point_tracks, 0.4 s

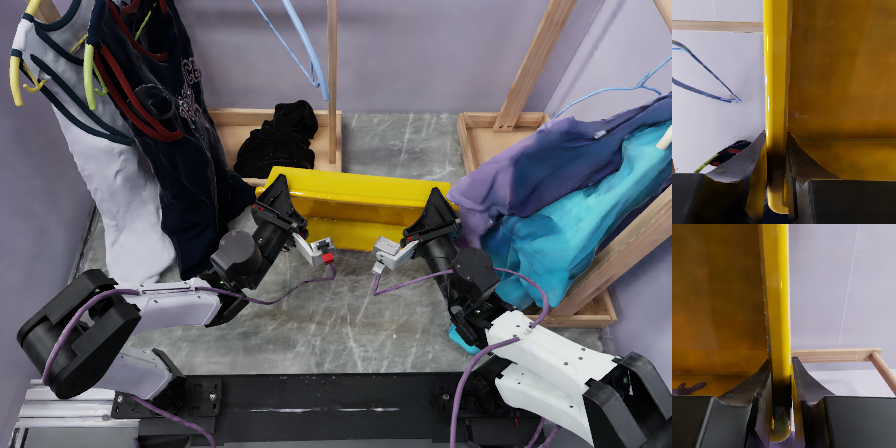R 177 -49 866, -35 -84 42, 0 -45 -89, 12. L -98 -72 879, 48 -79 38, 2 44 90, 13. Camera 963, 1 -52 -86
0: (462.2, 253.8, 0.815)
1: (430.6, 201.8, 0.881)
2: (433.9, 192.9, 0.852)
10: (248.1, 236.9, 0.834)
11: (284.8, 190.0, 0.894)
12: (282.7, 181.0, 0.864)

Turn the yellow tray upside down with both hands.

0: (459.7, 256.1, 0.829)
1: (429.5, 200.4, 0.879)
2: (431.3, 196.0, 0.860)
10: (249.5, 243.5, 0.842)
11: (284.2, 192.6, 0.891)
12: (283.2, 188.0, 0.872)
